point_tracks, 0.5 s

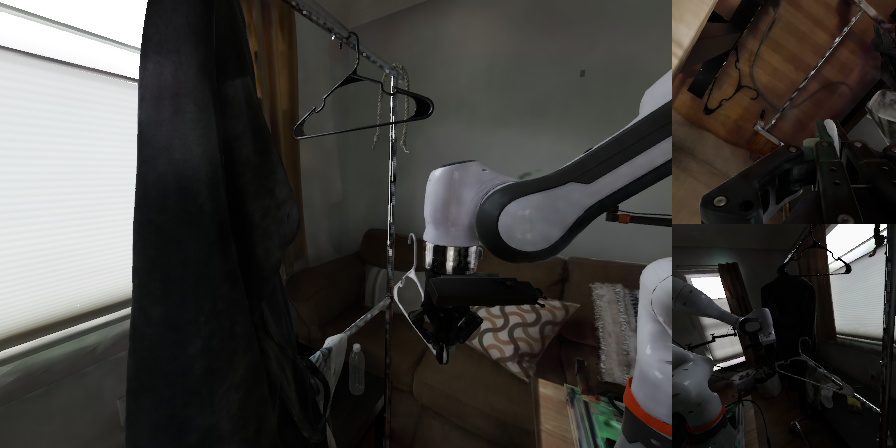R 196 243 497, 1 99 17, -100 1 -1, 6. Camera 854, -1 -99 -17
0: (446.1, 294.1, 0.477)
1: (449.2, 355.2, 0.497)
2: (435.3, 355.4, 0.497)

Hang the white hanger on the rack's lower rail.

0: (444.8, 330.2, 0.506)
1: (446.4, 388.5, 0.521)
2: (436.0, 388.1, 0.522)
